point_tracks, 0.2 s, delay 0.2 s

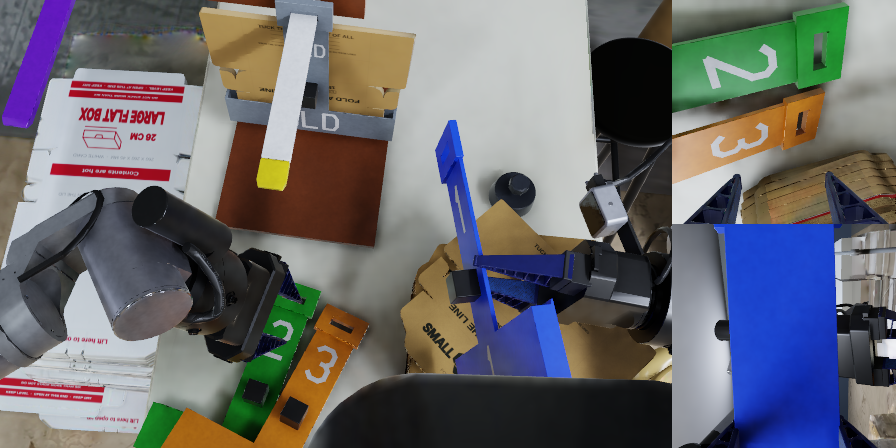R 133 43 631, -97 -24 2, -7 37 93, 54. L -59 114 794, 37 29 88, 36 -92 15, 49. Camera 891, 0 -36 -93
0: (600.0, 299.8, 0.629)
1: (487.1, 257.3, 0.597)
2: (466.1, 281.0, 0.665)
10: (235.7, 300.3, 0.688)
11: (297.1, 292.2, 0.800)
12: (275.8, 347.0, 0.789)

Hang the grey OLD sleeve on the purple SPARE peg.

0: (599.9, 299.9, 0.629)
1: (484.0, 260.8, 0.606)
2: (468.5, 278.3, 0.656)
10: (231.4, 281.9, 0.697)
11: (295.2, 246.7, 0.801)
12: (279.1, 301.4, 0.810)
